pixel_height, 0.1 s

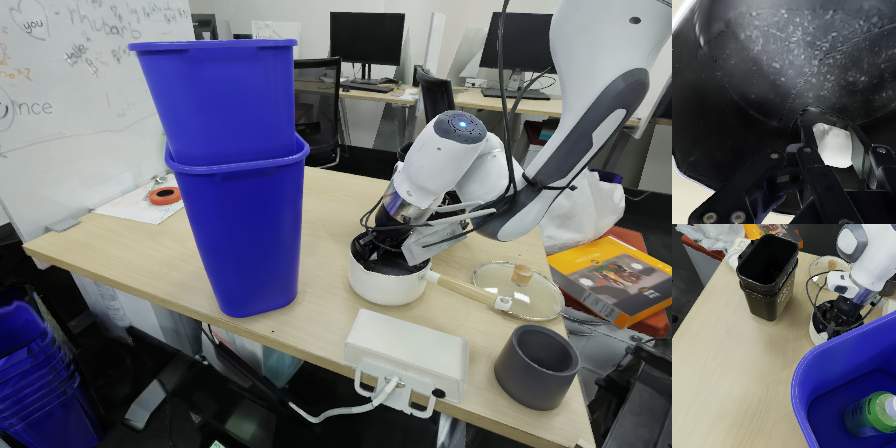R 86 424 561, -25 90 35, -81 0 -58, 30. Camera 465, 1 53 85, 100 -2 0

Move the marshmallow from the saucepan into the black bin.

R381229111500500500499
